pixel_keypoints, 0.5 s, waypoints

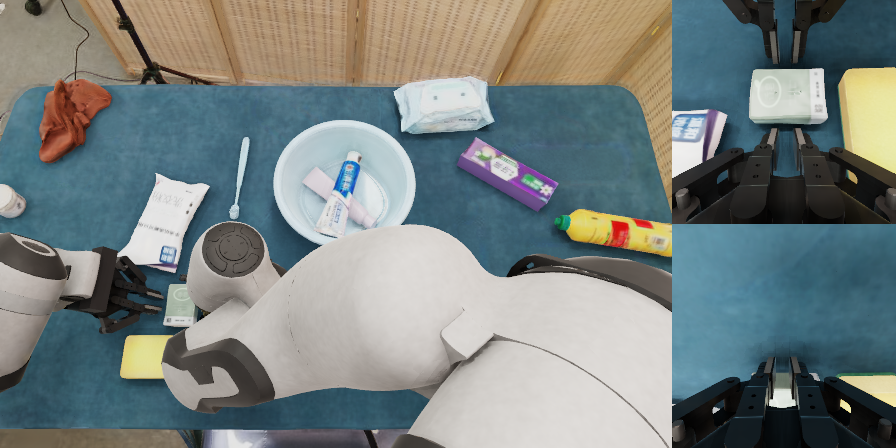R -224 139 799, -33 34 88, -1 93 -36, 14. L -327 138 801, 50 33 80, -2 93 -37, 15. Camera 826, 0 -37 -93

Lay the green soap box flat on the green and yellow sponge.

R369594502364602501362630501 L259595500320629501323604499
